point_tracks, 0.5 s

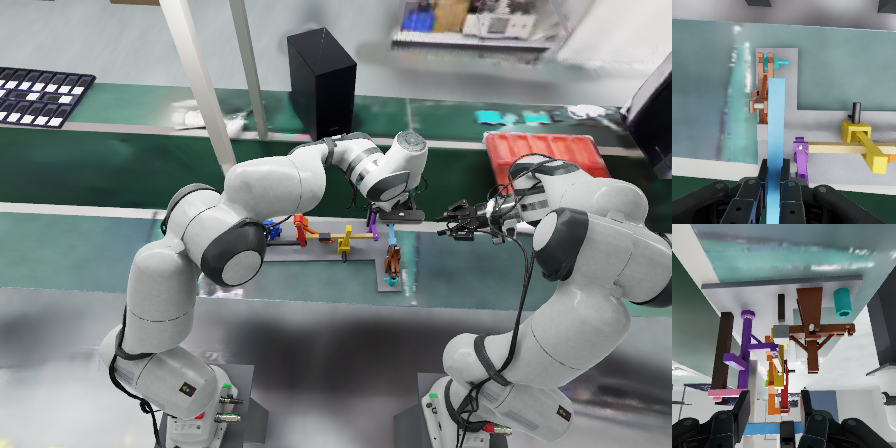R 325 7 1151, -87 24 43, -4 84 -54, 46. L 166 -7 1120, -1 51 86, -100 0 -1, 13. Camera 1185, 2 -53 -85
0: (479.8, 216.6, 1.099)
1: (438.8, 217.5, 1.169)
2: (441.2, 235.2, 1.133)
10: (396.6, 199.2, 1.017)
11: (385.3, 221.6, 1.120)
12: (396.0, 221.6, 1.120)

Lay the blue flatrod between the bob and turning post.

0: (480.7, 217.2, 1.096)
1: (439.4, 217.3, 1.165)
2: (441.6, 235.4, 1.130)
10: (403.1, 204.8, 1.074)
11: (392.7, 224.8, 1.178)
12: (399.0, 224.8, 1.179)
